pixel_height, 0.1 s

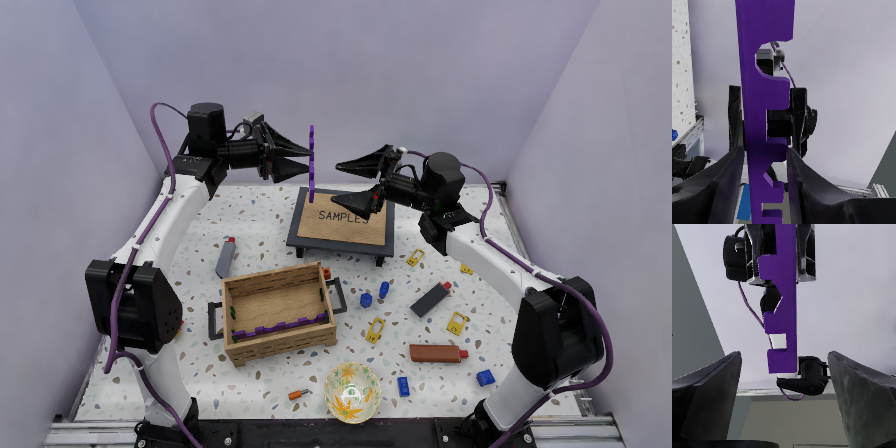R 15 491 496, -94 -5 34, -11 98 -15, 71. L -54 488 556, 93 15 33, 11 -99 12, 32. Camera 871, 2 78 62, 100 -2 0

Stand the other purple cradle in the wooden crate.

R339181380500500500501 L305159383499500500468
